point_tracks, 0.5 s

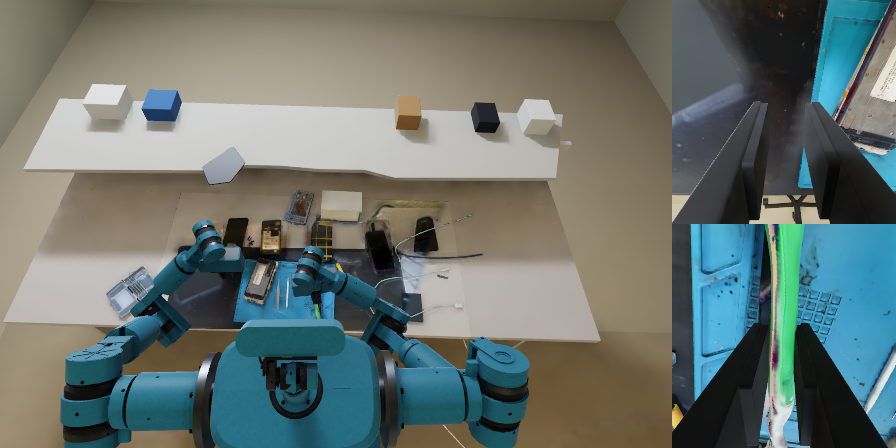R -70 240 1311, -3 54 84, -98 14 -12, 12. L -364 170 1310, -2 53 85, 100 -1 3, 18. Camera 1299, 3 -53 -85
0: (314.7, 280.9, 1.210)
1: (319.9, 295.0, 1.313)
2: (310.5, 296.5, 1.309)
10: (218.9, 258.7, 1.208)
11: (233.0, 274.7, 1.311)
12: (221.6, 274.9, 1.310)

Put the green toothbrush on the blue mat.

0: (306.6, 281.8, 1.248)
1: (310.5, 296.1, 1.350)
2: (304.6, 296.2, 1.349)
10: (218.9, 258.7, 1.208)
11: (232.9, 274.8, 1.311)
12: (221.8, 274.9, 1.310)
